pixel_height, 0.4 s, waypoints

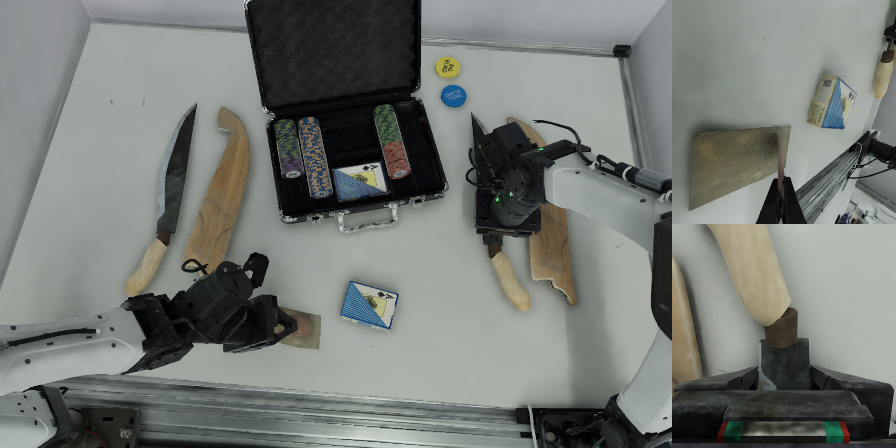R 277 835 341, 1 100 7, -100 0 10, 41. L -72 808 161, 67 73 10, 73 -68 7, 4. Camera 851, 0 92 38, 100 0 0

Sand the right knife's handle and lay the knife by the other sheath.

R494226021500501500519 L282327044500499500543
